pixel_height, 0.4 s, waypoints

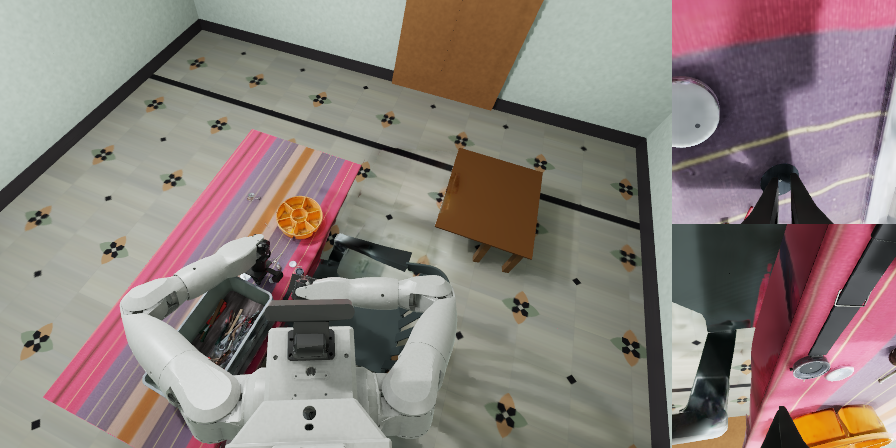R -90 1349 592, -4 86 52, -97 -16 19, 0. L -283 1407 618, -14 95 -28, -42 -31 -85, 7. Camera 1422, 2 84 54, 100 -3 0

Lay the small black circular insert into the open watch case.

R304282073 L258280032523499488520
